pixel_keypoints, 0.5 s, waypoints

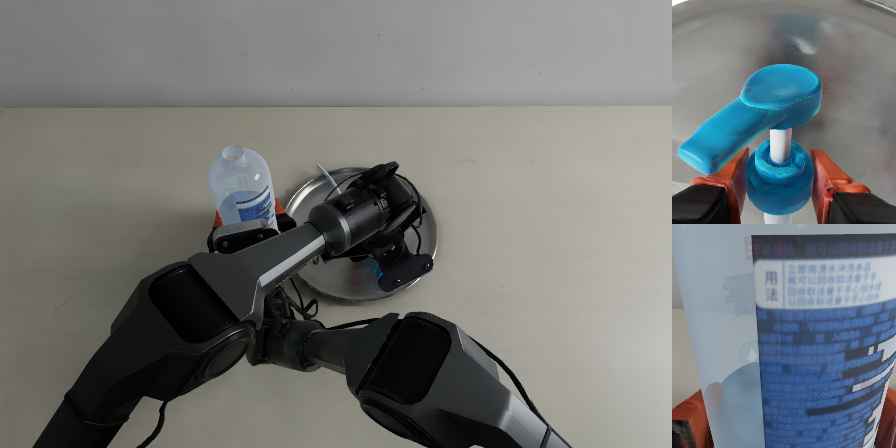R -135 -16 788, -25 -75 61, 97 -21 13, 80. L 53 32 804, 0 27 96, -90 42 -12, 37. Camera 727, 0 -54 -84

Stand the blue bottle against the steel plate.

R425579500392491503434478497 L539502503527536506538528500
